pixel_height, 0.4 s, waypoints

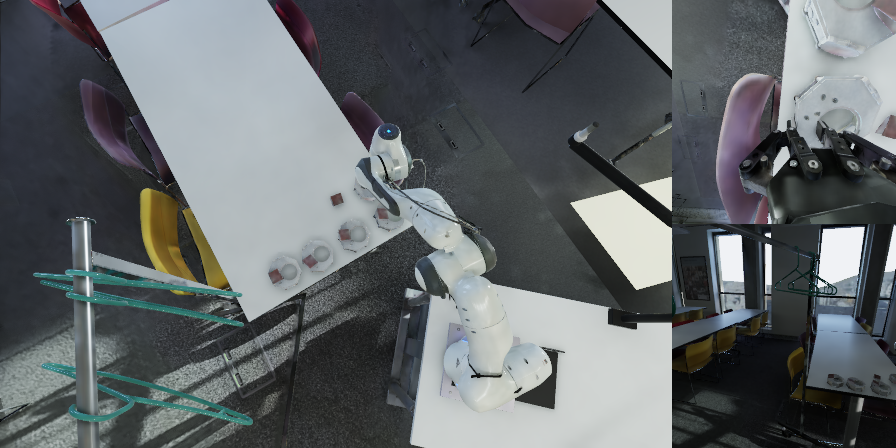R 156 1413 576, -2 100 -3, -80 -4 -60, 36. Camera 1442, 0 97 26, 100 0 0

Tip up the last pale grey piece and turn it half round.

R382183046501609496465
